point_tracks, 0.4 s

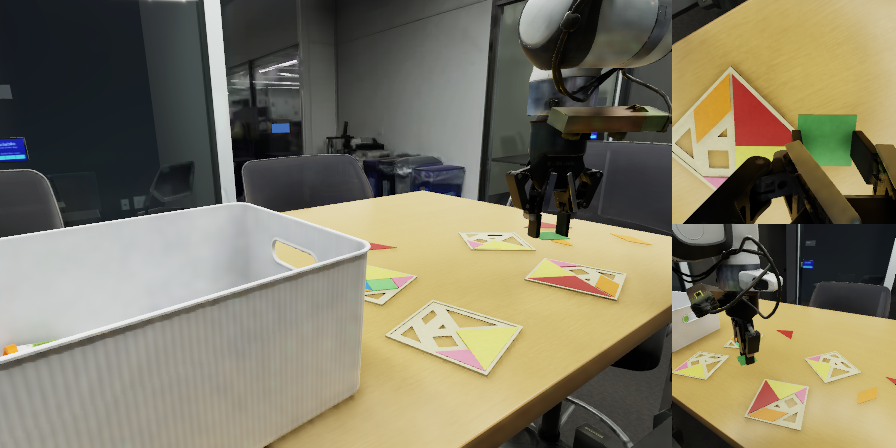R 326 9 607, 1 98 22, -100 3 -8, 41. Camera 273, -2 -97 -26
0: (556.7, 150.5, 0.581)
1: (567.1, 229.1, 0.610)
2: (529.2, 230.5, 0.605)

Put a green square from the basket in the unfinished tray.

0: (567.3, 158.0, 0.621)
1: (563.9, 231.1, 0.653)
2: (552.1, 231.7, 0.651)
